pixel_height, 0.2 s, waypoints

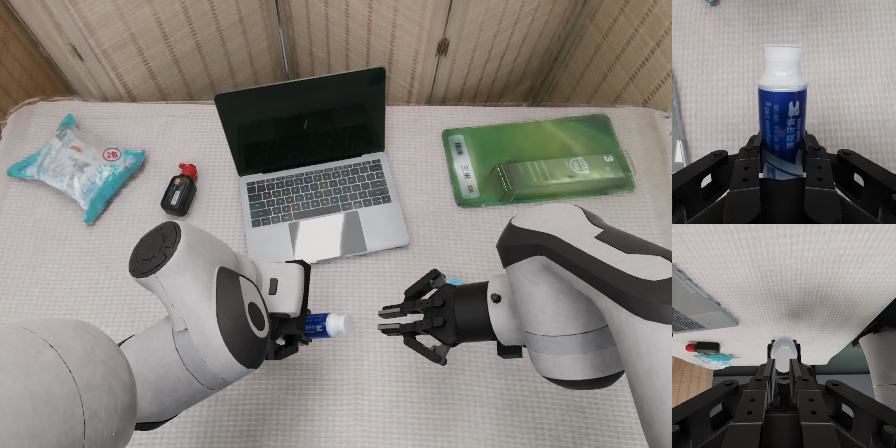R 62 712 179, -82 57 6, -8 0 -100, 14. L -73 775 187, 39 92 -3, -6 0 -100, 28. Camera 886, -2 91 42, 100 3 0

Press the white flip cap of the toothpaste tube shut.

R401317177500499499538 L283325107500501505472
